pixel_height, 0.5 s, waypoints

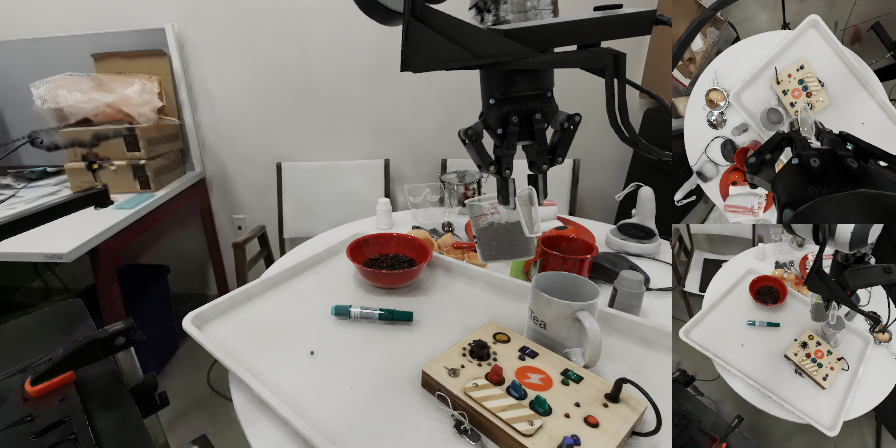R 205 167 434, 6 97 -24, -100 5 -5, 27. Camera 403, -3 39 92, 100 7 0

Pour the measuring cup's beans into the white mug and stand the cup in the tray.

R587195240478450495473
